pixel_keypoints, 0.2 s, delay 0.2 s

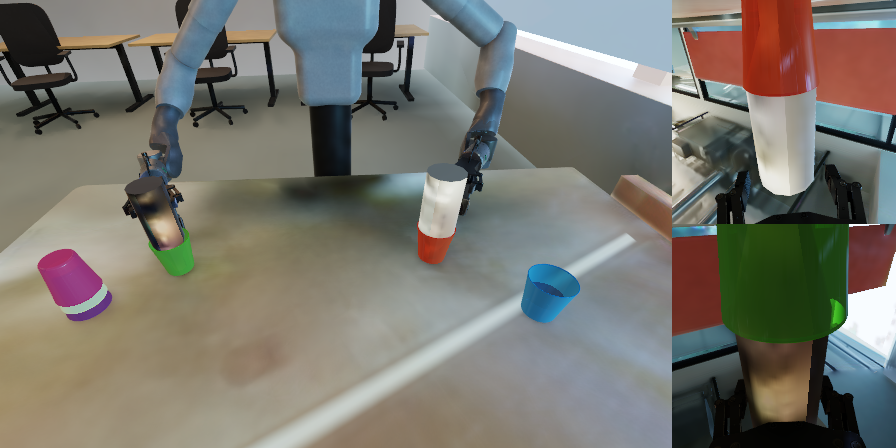R -353 -32 640, 43 44 -79, 90 -29 33, 65. L 247 -85 699, -55 44 -71, 83 31 -45, 72. Camera 514, -3 -80 -60

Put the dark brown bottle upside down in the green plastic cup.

R320444501293486500345467504 L631414500640450498594431502
